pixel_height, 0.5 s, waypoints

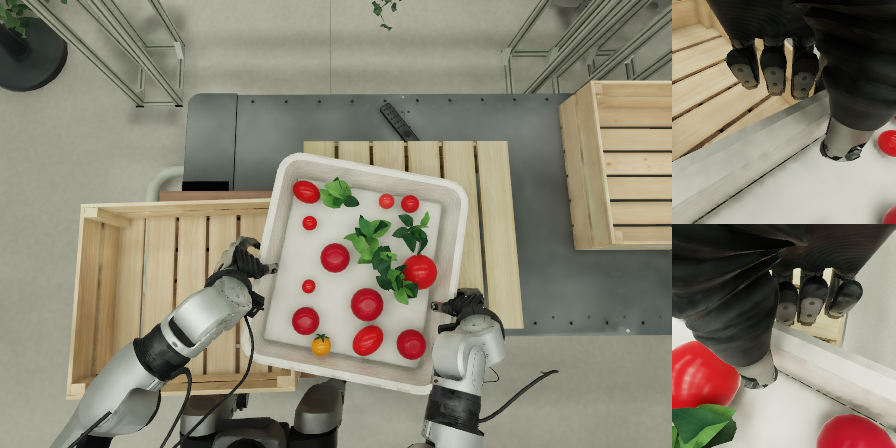R 192 669 -28, -56 81 17, 81 50 32, 30, tips -10 70 140, -8 116 143, -14 81 89, -26 80 83, -44 85 83. L -114 666 45, 65 76 6, -59 45 67, 32, tips -3 71 139, -2 118 140, 6 83 88, 19 85 82, 36 92 81. Camera 1027, 1 99 17, 100 -1 0

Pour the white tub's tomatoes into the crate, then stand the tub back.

R444301388506499499470t500499500i500500500 L265258388504500499468t500500500i500500500
